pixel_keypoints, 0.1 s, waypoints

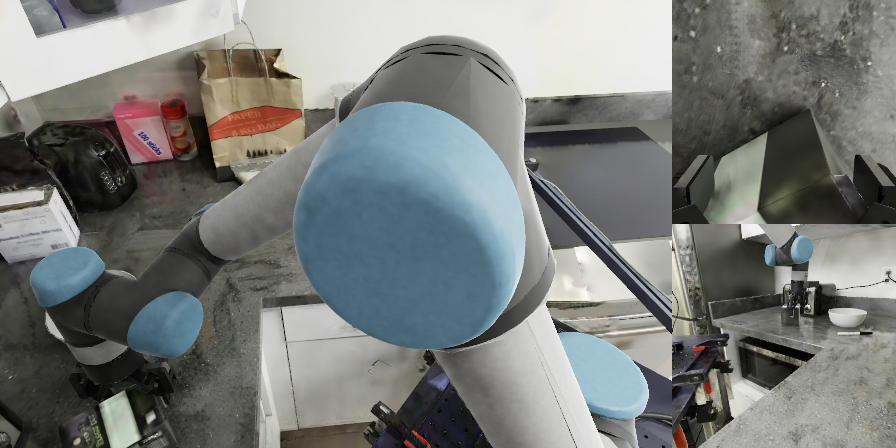R -318 285 680, 0 79 62, 100 -5 6, 75. Camera 723, 0 -74 -67

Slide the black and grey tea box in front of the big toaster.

R278695507273765506332758506
